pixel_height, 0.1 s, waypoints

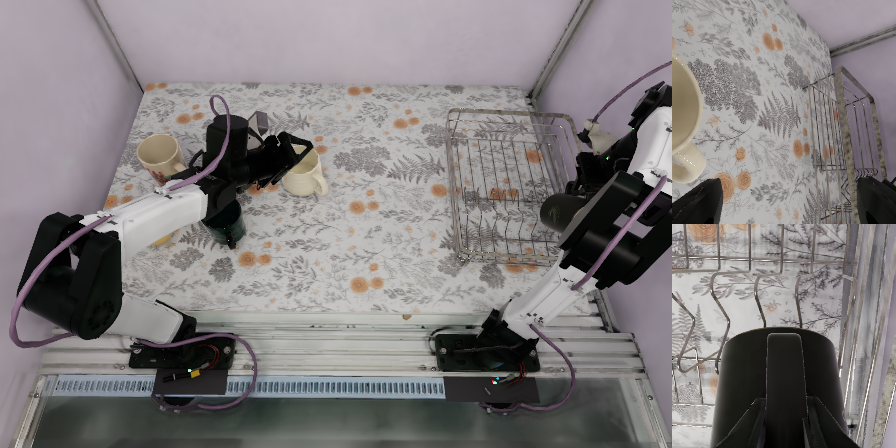R 502 671 468, -3 99 14, 100 3 -2, 14. L -69 653 543, 67 41 62, 56 -83 -7, 62. Camera 846, 1 87 50, 100 -1 0

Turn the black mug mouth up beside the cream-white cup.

R589178243513495502486 L306155220499506475501
